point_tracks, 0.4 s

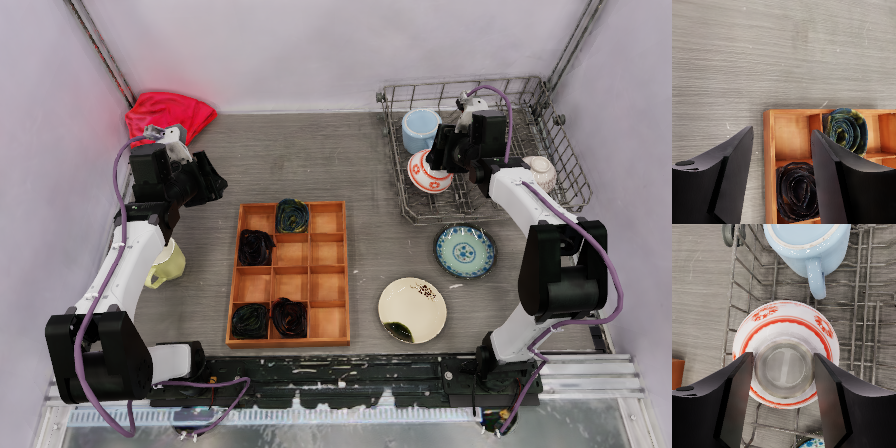R 243 -156 1009, -24 -40 89, 97 -4 24, 47. L -268 -88 943, 20 -46 87, 94 -15 -30, 43. Camera 965, -2 -49 -87
0: (467.3, 171.5, 0.902)
1: (427.7, 156.4, 1.001)
2: (454.2, 156.4, 1.017)
10: (183.9, 206.6, 0.839)
11: (224.6, 180.5, 0.934)
12: (199.4, 185.7, 0.953)

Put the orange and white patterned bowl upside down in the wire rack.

0: (458.4, 175.9, 0.946)
1: (431.7, 170.0, 1.059)
2: (440.6, 167.9, 1.062)
10: (154.2, 231.3, 0.812)
11: (195.2, 224.9, 0.929)
12: (166.0, 225.4, 0.933)
